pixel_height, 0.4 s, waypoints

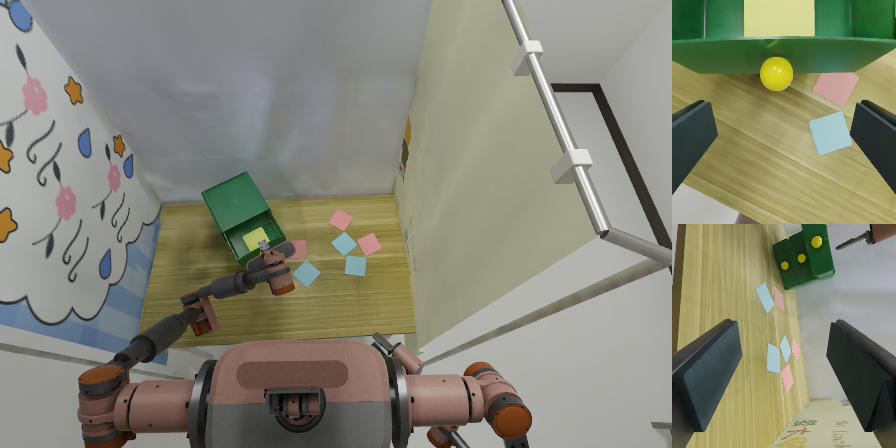R 148 1193 180, -65 28 71, 7 -90 43, 47. L -195 1132 435, -21 91 37, 85 -2 52, 77. Camera 1373, 2 90 44, 100 -2 0

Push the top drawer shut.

R375342180500499501499 L266255203499499502501
